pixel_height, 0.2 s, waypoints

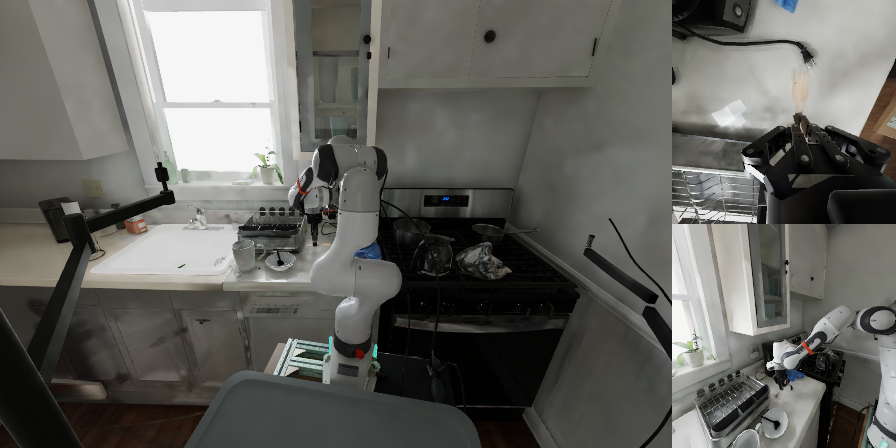R -103 616 1205, 0 100 0, 11 0 -99, 12. Camera 705, 0 39 92, 100 0 0

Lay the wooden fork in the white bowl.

R313243093500500500488
